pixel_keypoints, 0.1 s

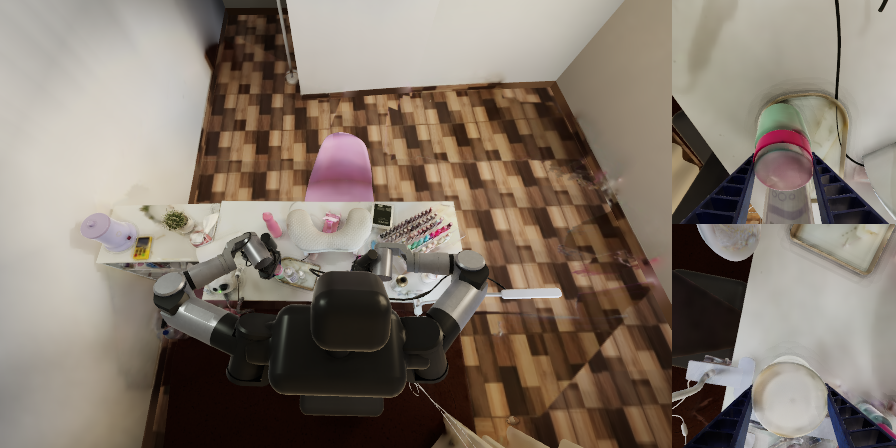R 71 241 1141, -37 43 83, -21 -90 38, 60. L -260 198 1161, 2 38 92, 35 -87 35, 49. Camera 1234, -1 -38 -92

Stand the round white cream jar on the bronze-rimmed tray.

R529572498518596500514572496 L434557500443559498439577502
